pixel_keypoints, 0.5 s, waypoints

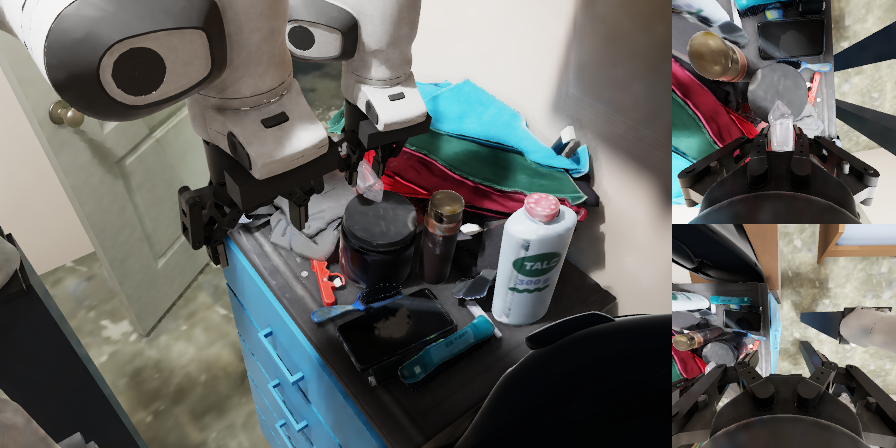R -80 16 582, -1 69 72, -82 41 -40, 85. L 44 -80 855, -4 63 77, -92 28 -28, 33. Camera 744, 0 -68 -73

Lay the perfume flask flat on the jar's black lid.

L545355488534450492547448477
